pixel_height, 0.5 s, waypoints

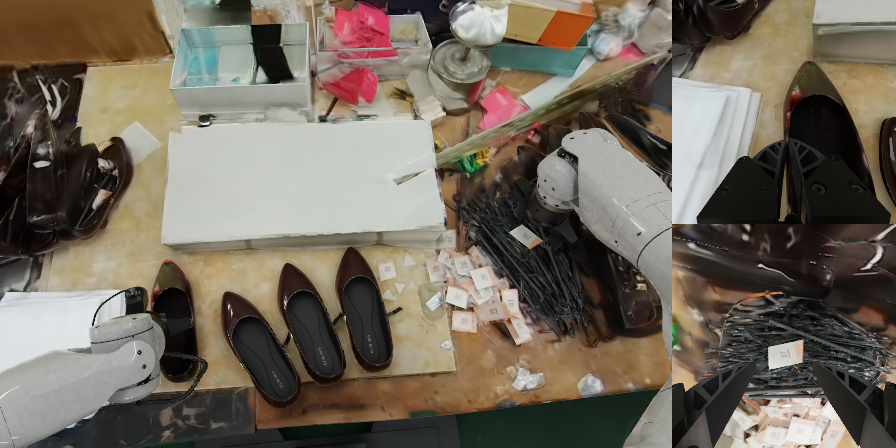R 383 857 375, 10 99 3, 51 -2 -86, 69. L -338 871 191, -24 90 37, 95 14 26, 8. Camera 915, 0 91 41, 100 0 0

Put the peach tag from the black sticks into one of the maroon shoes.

R529229059500500500501 L155324042500501500526
